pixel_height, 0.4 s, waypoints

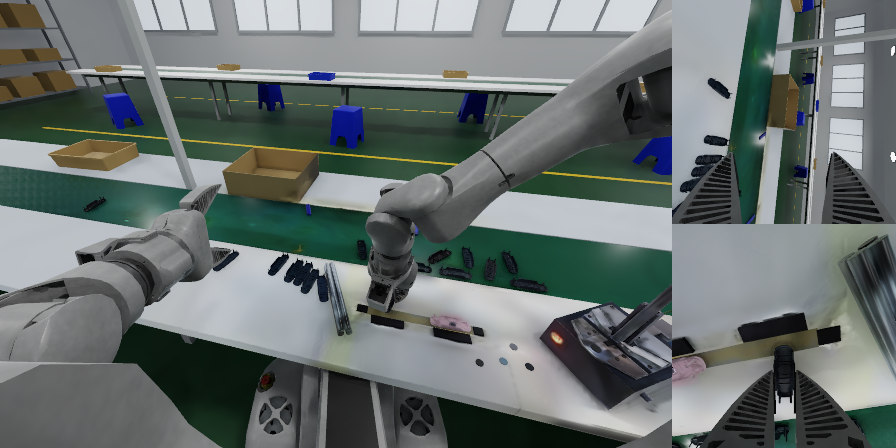R 138 553 451, 15 94 31, -90 0 43, 25. L -223 300 424, 0 33 94, -3 -94 33, 119. Base. Camera 577, 0 59 81, 100 0 0

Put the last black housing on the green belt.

R392289047500500501496 L220220277
